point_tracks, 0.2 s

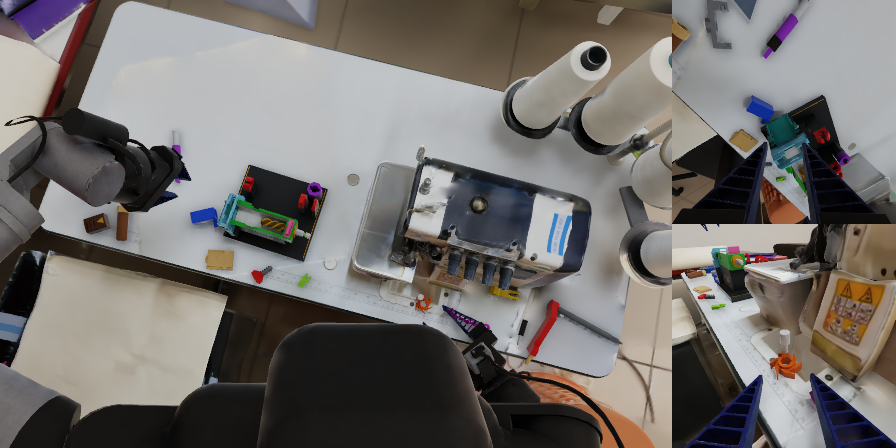R 194 181 1122, -62 -69 37, 77 -63 11, 49. L -276 -67 1023, 21 1 98, 65 -75 -13, 37. Camera 1159, 0 -18 -98
0: (480.2, 366.2, 1.078)
1: (422.7, 329.1, 1.118)
2: (449.5, 306.1, 1.126)
10: (143.0, 180.0, 0.905)
11: (189.4, 173.6, 1.019)
12: (169.5, 198.2, 1.026)

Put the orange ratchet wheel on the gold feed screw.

0: (479.1, 365.1, 1.079)
1: (421.5, 328.3, 1.119)
2: (448.9, 304.8, 1.127)
10: (142.7, 179.0, 0.904)
11: (189.5, 172.4, 1.018)
12: (169.2, 197.4, 1.025)
